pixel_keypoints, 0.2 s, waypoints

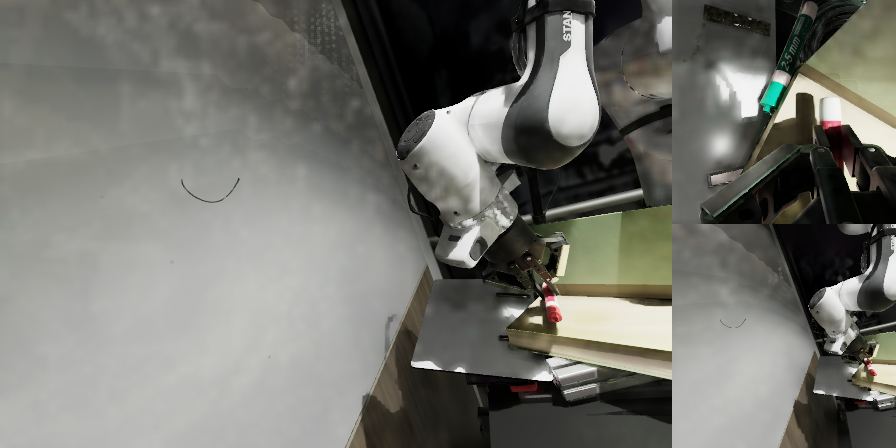R 339 105 541, 69 65 32, 70 -50 -51, 16. Camera 419, -39 -90 -18

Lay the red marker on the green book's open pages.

R671538512705610501718603516
